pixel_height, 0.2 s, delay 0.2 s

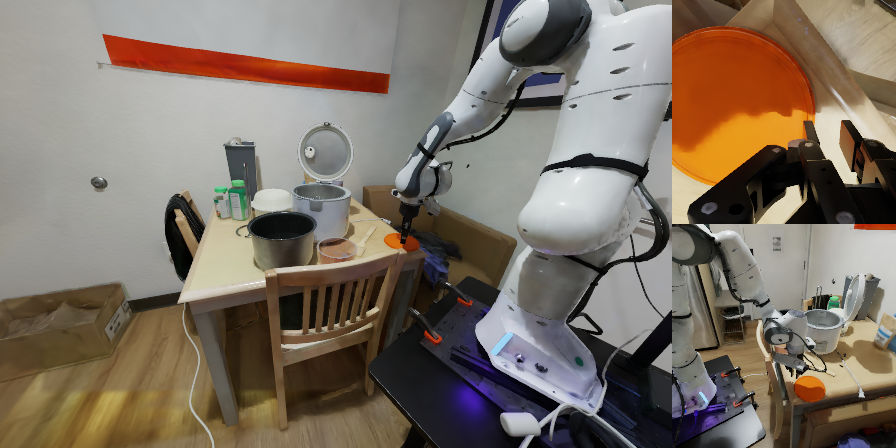R 303 423 799, 1 100 1, -34 1 -94, 23. Camera 481, 2 42 91, 100 -5 0

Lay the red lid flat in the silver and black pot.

R402240054499499500501
